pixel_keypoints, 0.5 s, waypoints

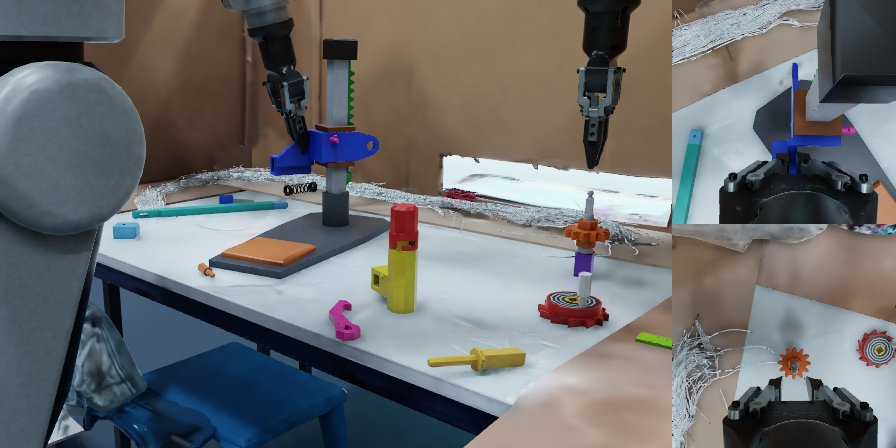R 312 -80 844, 0 97 25, -48 21 -85, 28. L -53 -116 1064, 22 91 34, 43 22 -87, 9. Camera 272, 1 -97 -24

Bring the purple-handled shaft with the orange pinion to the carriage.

R761323514756464514748475510 L446271500469387504463386496
